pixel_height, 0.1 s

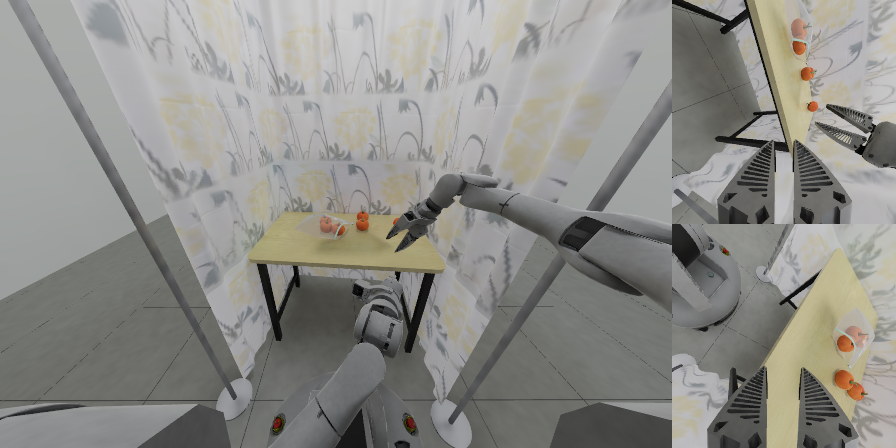R 245 447 678, -33 87 37, -40 -48 78, 58. L 197 503 509, 36 44 82, 27 -89 36, 31. Base. Camera 593, 0 46 89, 100 1 0

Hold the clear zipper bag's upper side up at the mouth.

R394244146500500500501 L391282090500500500501 B510501500
